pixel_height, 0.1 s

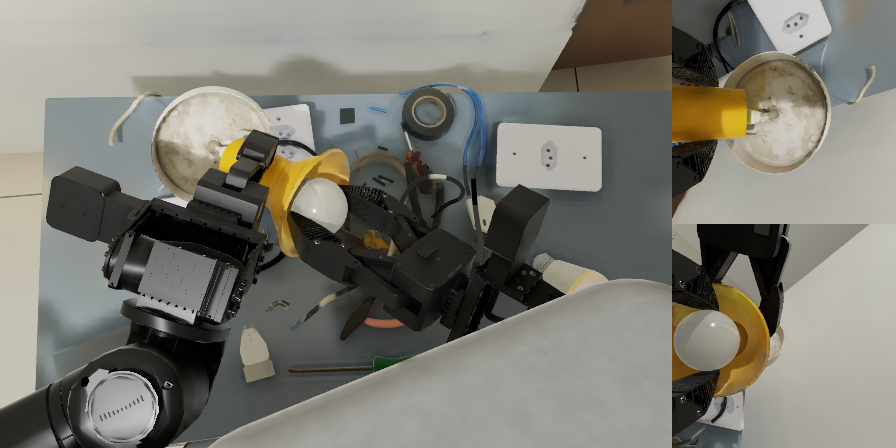R -21 737 221, -77 25 59, 62 53 58, 58. L -77 757 260, 13 79 60, 30 -61 73, 51. Camera 908, 0 96 26, 100 0 0

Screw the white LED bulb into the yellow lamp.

R318209172498501503459 L259174150500500500459
